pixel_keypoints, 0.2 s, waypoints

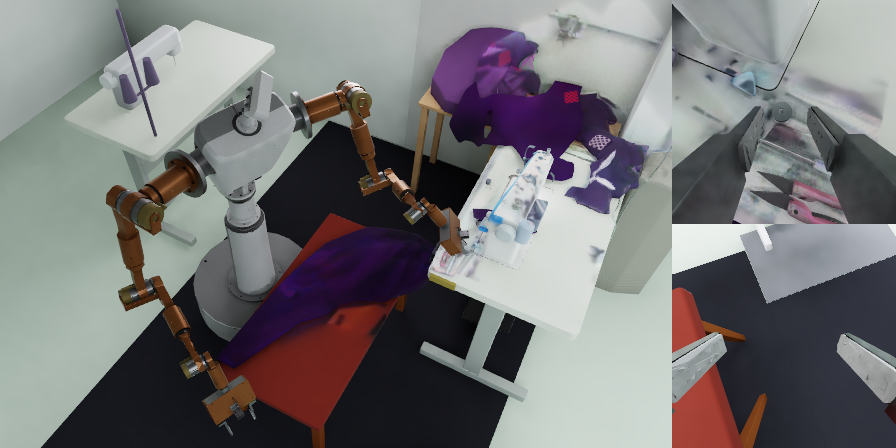R -320 679 1985, 32 87 37, -79 46 -41, 84. L 481 89 2192, 59 57 58, -9 76 -65, 31. Base. Head 50 49. Camera 1763, 0 -65 -76

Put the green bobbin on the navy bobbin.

L613511504628544505628531502 B500500500 E499500
